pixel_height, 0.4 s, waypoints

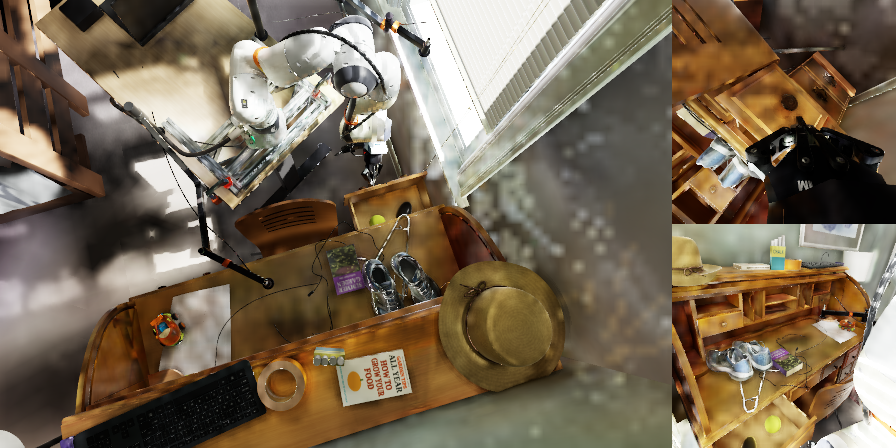R 147 1570 457, 0 68 -74, 60 59 54, 0. Camera 1642, 0 98 18, 100 0 0

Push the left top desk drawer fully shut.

R379205072500499502501
